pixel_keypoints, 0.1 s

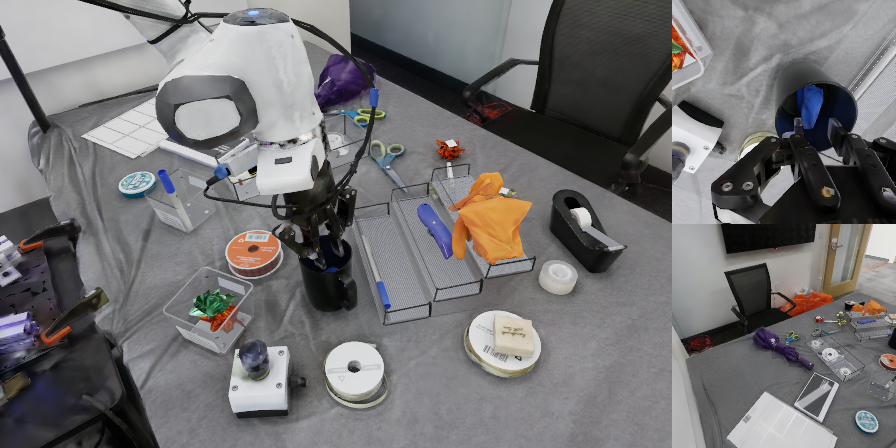R -11 45 692, 22 77 60, 76 -52 39, 32. Camera 601, -6 -75 -66

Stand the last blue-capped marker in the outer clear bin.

R471436488478550489505522489
